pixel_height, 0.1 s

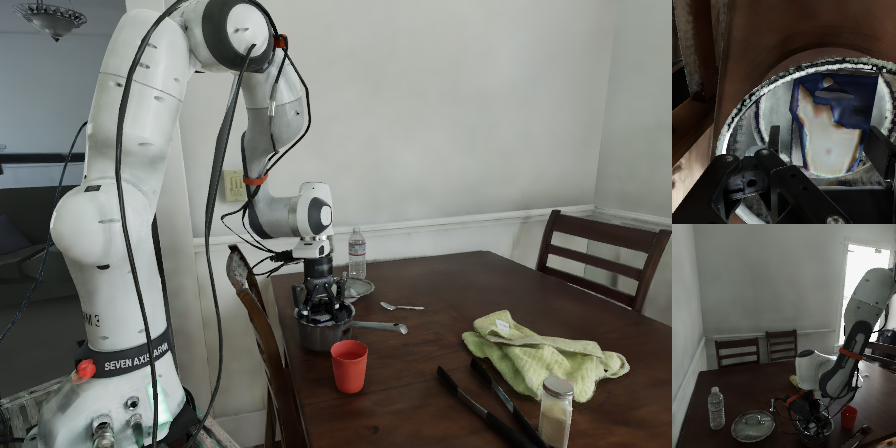R -52 439 856, 1 99 -15, 88 6 47, 65. Camera 498, -1 22 98, 100 3 0

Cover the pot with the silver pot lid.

R321317064500500500500
